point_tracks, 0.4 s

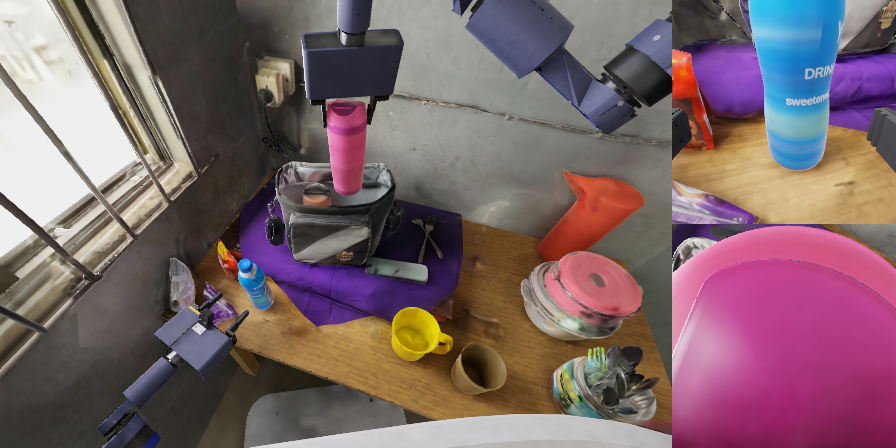R 21 -203 560, -2 48 88, 99 -10 8, 79. L -260 203 719, 52 -55 65, 85 40 -34, 82. Base. Head -8 50. Camera 769, 1 -65 -76
0: (351.3, 57.4, 0.455)
1: (321.5, 120.4, 0.556)
2: (372.4, 116.8, 0.564)
10: (189.4, 346.0, 0.640)
11: (246.2, 316.8, 0.701)
12: (216.2, 296.1, 0.736)
base: (0.000, 0.000, 0.000)
head: (-0.140, 0.873)

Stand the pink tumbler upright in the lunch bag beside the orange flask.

0: (348.6, 104.6, 0.512)
1: (326.5, 153.8, 0.614)
2: (363.7, 150.8, 0.620)
10: (207.3, 335.4, 0.659)
11: (261.0, 307.8, 0.720)
12: (231.2, 288.1, 0.755)
head: (-0.139, 0.871)
